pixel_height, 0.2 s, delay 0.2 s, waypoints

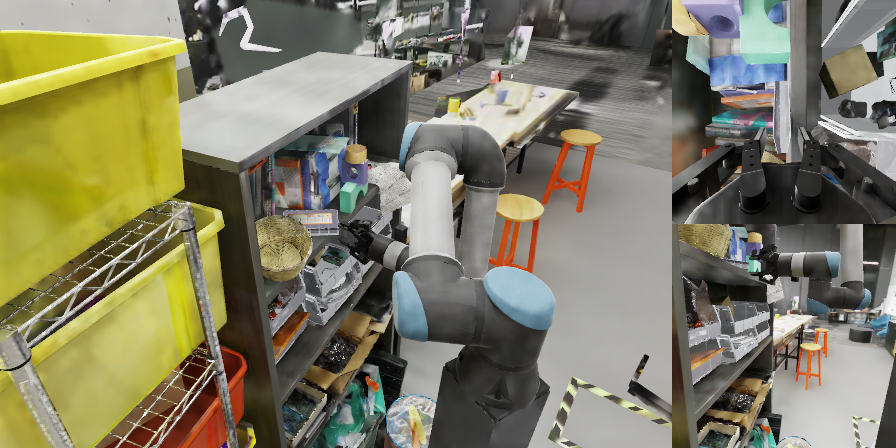R 20 709 1043, -78 1 63, 0 100 -1, 41. Camera 721, 0 54 84, 100 0 0

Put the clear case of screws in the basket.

R343232013499500500501
